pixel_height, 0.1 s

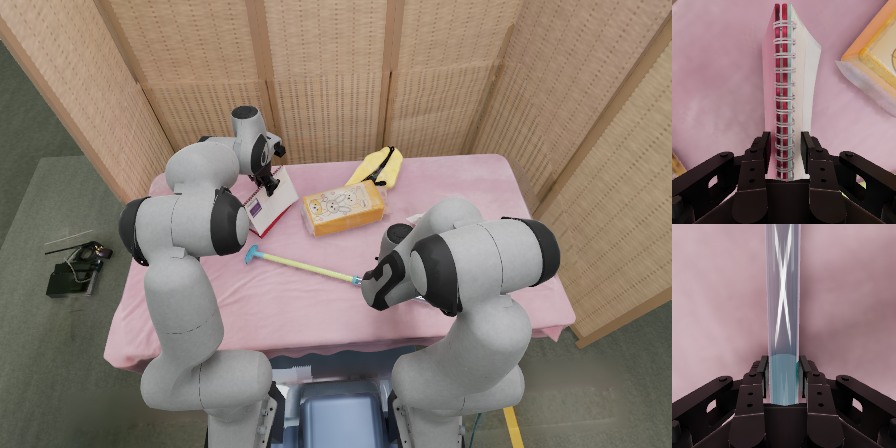R 145 1158 502, 0 100 1, -29 1 -96, 25. L -247 1044 802, 0 100 -1, 83 0 -56, 27. Camera 1184, -1 84 54, 100 1 0

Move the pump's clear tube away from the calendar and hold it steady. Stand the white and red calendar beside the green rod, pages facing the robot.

R388287028499500500475 L265189140500500500474
